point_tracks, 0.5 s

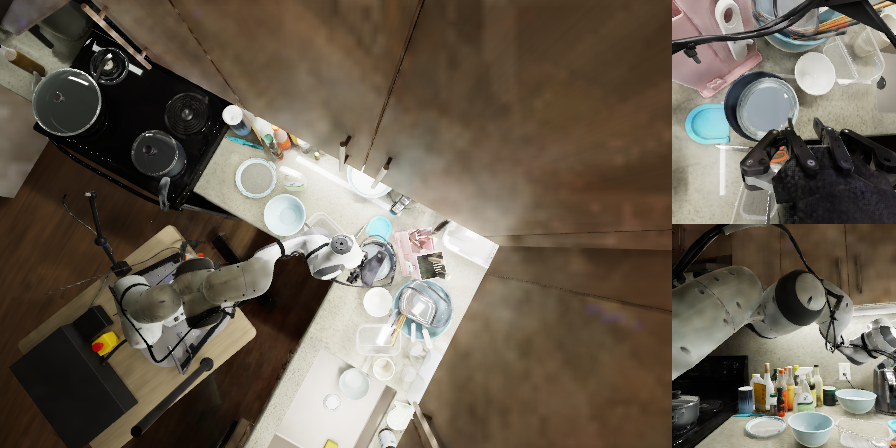R 104 199 1239, 25 40 88, -47 85 -24, 41. Camera 1555, 0 -6 -100
0: (355.5, 264.4, 1.133)
1: (364.6, 265.9, 1.246)
2: (357.8, 279.1, 1.231)

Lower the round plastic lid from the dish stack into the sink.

0: (358.5, 263.6, 1.138)
1: (367.8, 265.6, 1.250)
2: (361.3, 278.6, 1.235)
